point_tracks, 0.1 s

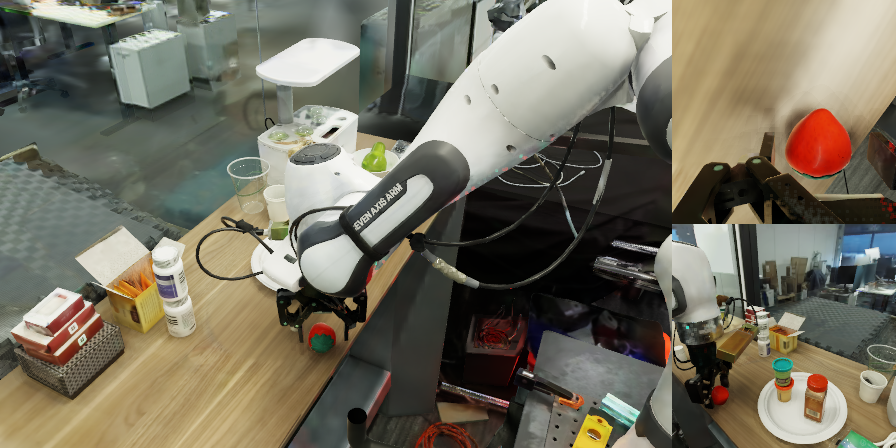R -20 184 926, 2 81 59, 100 -4 2, 66. Camera 702, 0 -82 -57
0: (321.2, 281.4, 0.855)
1: (297.8, 336.8, 0.925)
2: (349.8, 334.4, 0.927)

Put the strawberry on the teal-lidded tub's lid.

0: (320.5, 281.5, 0.856)
1: (307.8, 337.3, 0.924)
2: (335.5, 336.3, 0.926)
